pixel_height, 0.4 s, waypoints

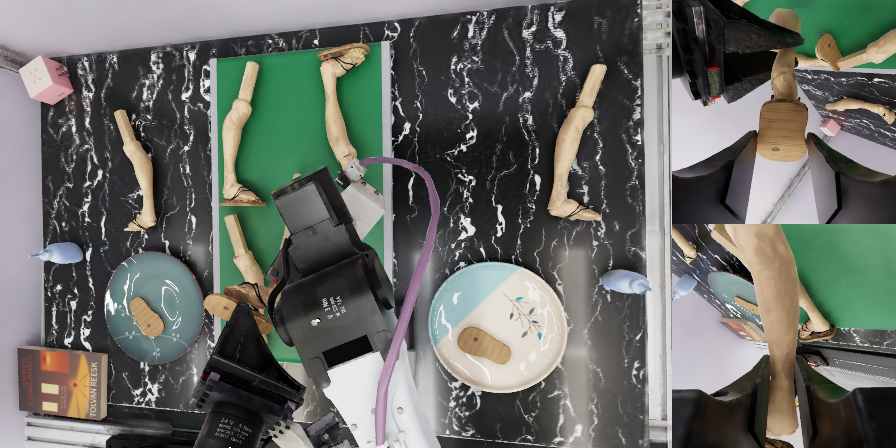R -174 511 -70, -52 86 3, 71 45 -54, 20. L -202 435 -121, 8 73 68, -53 61 -59, 42. Camera 705, -20 98 -1, 98 20 0

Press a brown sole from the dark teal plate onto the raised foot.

R285273195500500500480 L247315259499500499458
